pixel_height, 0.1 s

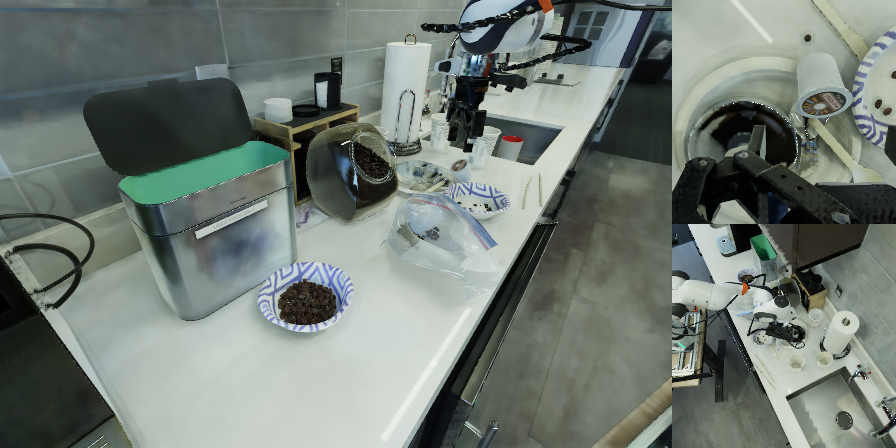R 317 293 806, 0 100 -3, 11 -3 -99, 88. Camera 412, 0 55 83, 100 0 0

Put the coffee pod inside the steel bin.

R460159087501497500501
